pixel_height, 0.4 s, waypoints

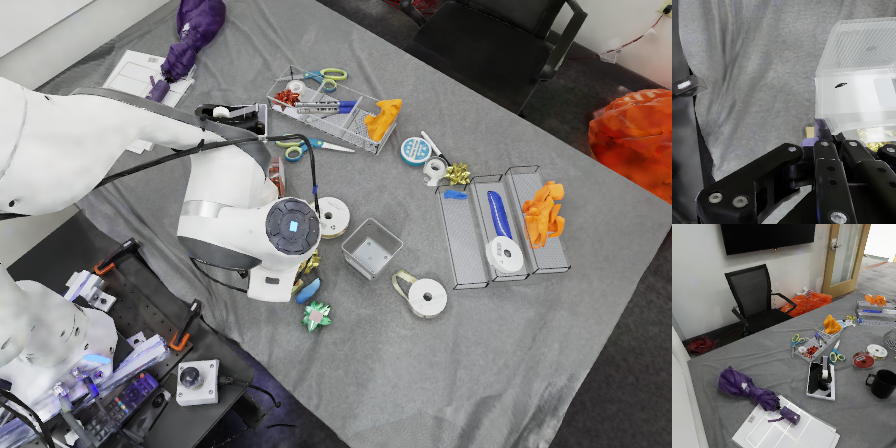R -139 812 345, -26 92 29, 76 1 65, 3. Camera 985, 0 89 45, 100 0 0

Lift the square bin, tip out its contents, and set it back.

R280257203458500451497
